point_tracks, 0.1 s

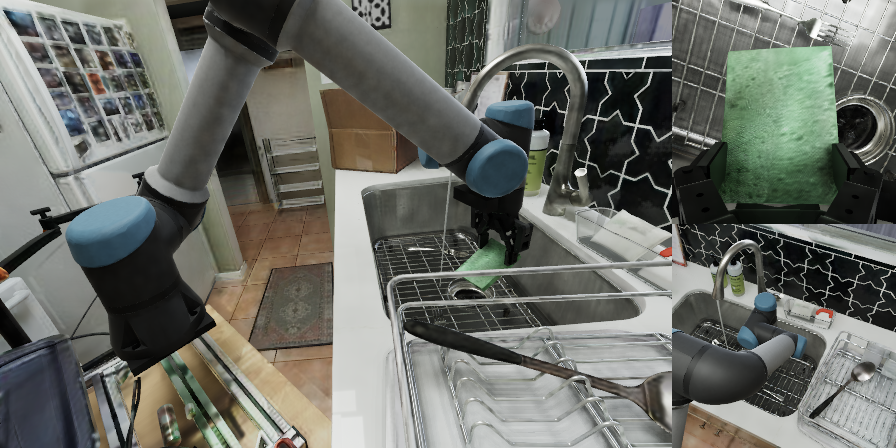R 346 59 667, 15 88 45, -32 -39 86, 66. Camera 378, -12 -89 -43
0: (501.0, 200.3, 0.614)
1: (512.1, 260.9, 0.630)
2: (481.5, 242.5, 0.705)

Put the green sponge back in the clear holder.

0: (520.3, 175.0, 0.556)
1: (529.1, 234.2, 0.596)
2: (511.2, 223.9, 0.635)
